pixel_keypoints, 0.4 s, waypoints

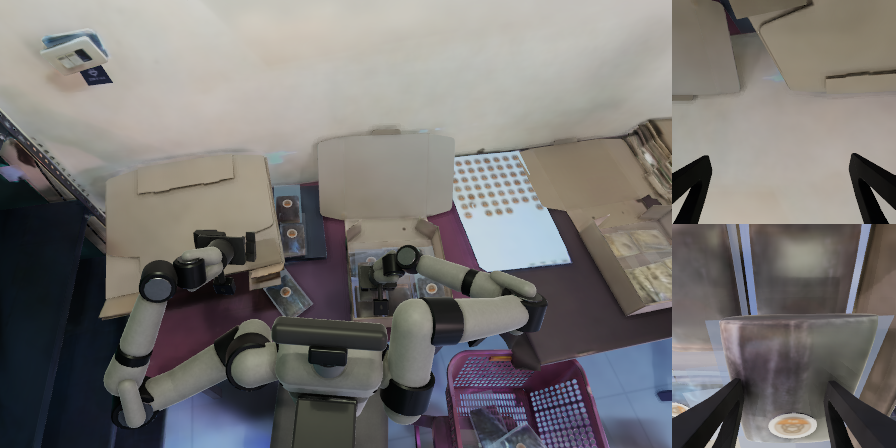R 119 187 1246, -2 40 92, -100 2 -3, 50. L -243 26 972, 8 -36 93, -100 -4 6, 89. Camera 1263, 1 -52 -86

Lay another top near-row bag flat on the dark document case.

R505520525513533527493534527
